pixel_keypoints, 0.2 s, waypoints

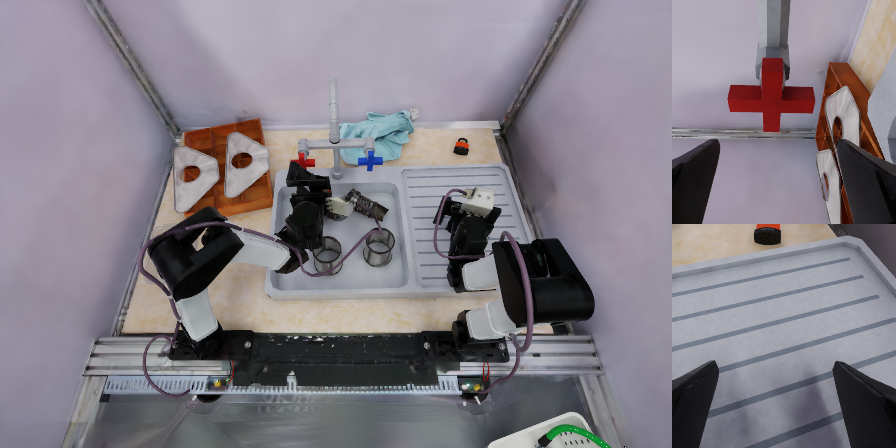R 343 -43 882, 31 -75 59, 95 24 -19, 87. L -94 -120 838, 0 -87 50, 8 50 86, 87. Camera 855, -3 -49 -87

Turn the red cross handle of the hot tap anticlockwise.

L464489497468448498464409497
